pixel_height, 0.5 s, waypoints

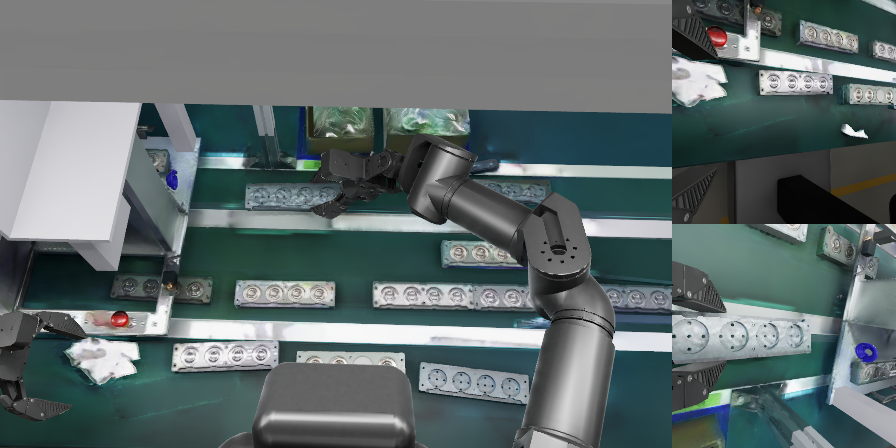R -47 1072 600, -62 77 16, 0 -21 98, 54. L -430 986 213, 50 87 -2, -4 0 -100, 108. Camera 1155, -1 90 45, 100 1 0

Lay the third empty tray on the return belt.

R327190030502502502486 L083374169
